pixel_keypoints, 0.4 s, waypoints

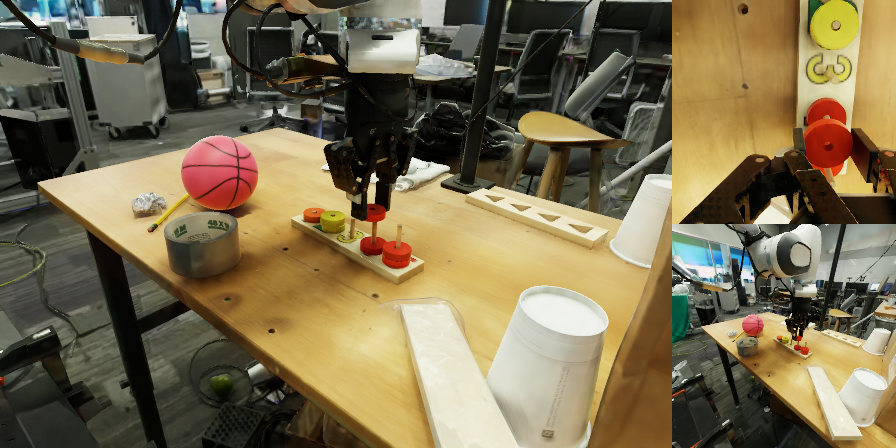R 44 -22 560, -1 90 45, 74 -29 61, 35. Camera 305, 2 -90 -44

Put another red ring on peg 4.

R543334509532479526543472488
